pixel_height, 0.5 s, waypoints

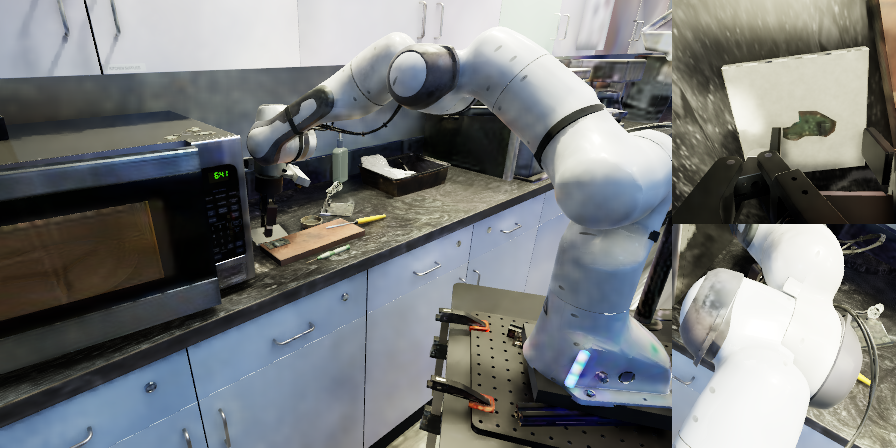R -204 468 1007, -12 99 -5, 33 -1 -94, 62. Camera 496, 0 41 91, 100 1 0

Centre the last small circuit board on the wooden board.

R266231019500497501499
